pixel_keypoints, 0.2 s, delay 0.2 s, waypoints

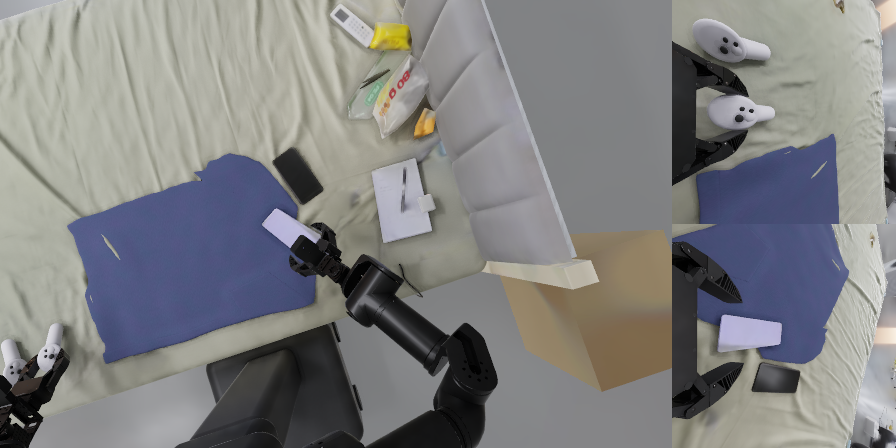R -96 45 1109, -53 -33 78, 57 -82 4, 94. L -795 367 1126, -14 -55 82, 97 -23 1, 59. Camera 1195, 0 -5 -100

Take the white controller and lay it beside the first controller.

R487550500455548500476501500 L198752502227692502211698502
